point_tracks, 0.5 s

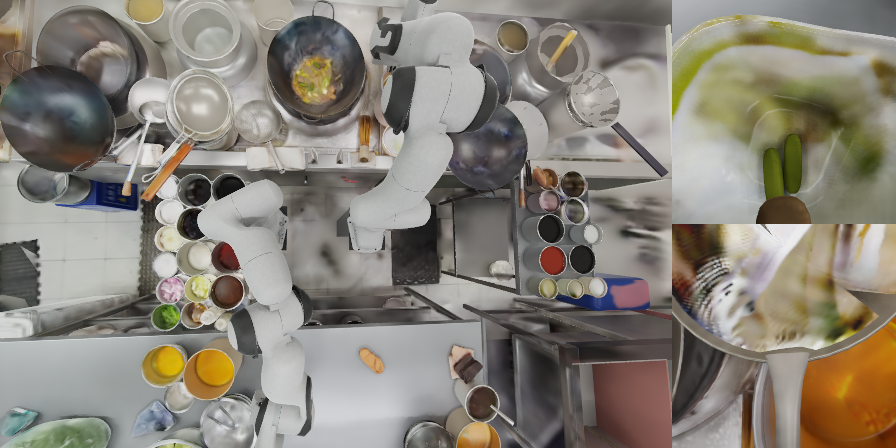R 234 -641 881, -8 2 100, 100 3 8, 11. L -237 717 900, -11 5 99, -93 -36 -8, 14. Camera 1053, 8 -7 -99
0: (403.9, 44.1, 0.761)
1: (388.8, 68.9, 0.880)
2: (396.1, 69.5, 0.882)
10: (275.0, 417.5, 0.781)
11: (276.2, 392.3, 0.899)
12: (283.7, 394.6, 0.901)

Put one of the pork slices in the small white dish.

0: (403.9, 44.1, 0.761)
1: (390.1, 69.0, 0.880)
2: (394.8, 69.4, 0.882)
10: (277.4, 410.2, 0.829)
11: (276.9, 386.6, 0.947)
12: (288.1, 390.5, 0.950)
